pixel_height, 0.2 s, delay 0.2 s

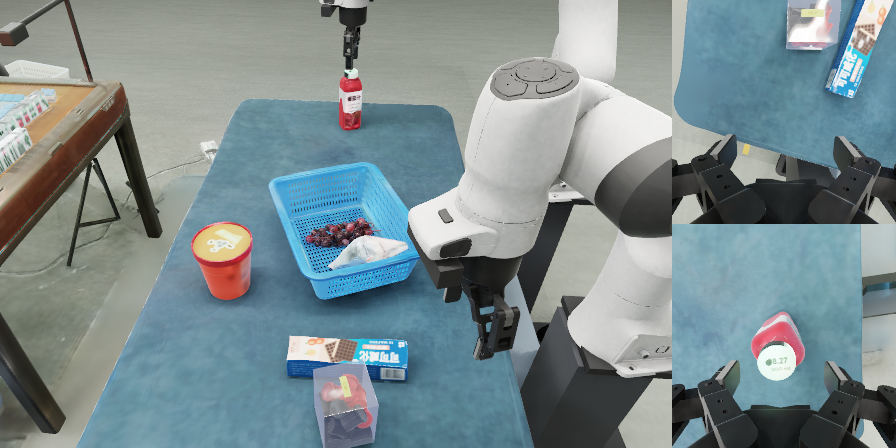R 50 559 1391, 0 100 0, 19 0 98, 75. L 170 502 403, 0 100 0, -23 0 97, 85. Camera 765, 1 64 77, 100 -1 0

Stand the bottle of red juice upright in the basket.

R352061205500500500499
